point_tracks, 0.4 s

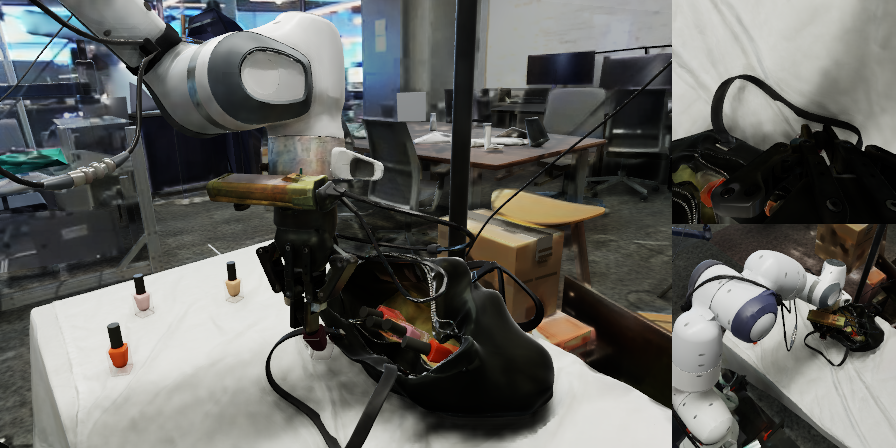R -38 115 568, -2 99 12, -84 -7 53, 17. Camera 421, -4 -95 -31
0: (305.3, 220.8, 0.554)
1: (317.1, 321.9, 0.558)
2: (292.4, 316.3, 0.578)

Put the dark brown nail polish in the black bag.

0: (279.6, 194.3, 0.539)
1: (310.1, 284.8, 0.578)
2: (296.1, 284.1, 0.587)
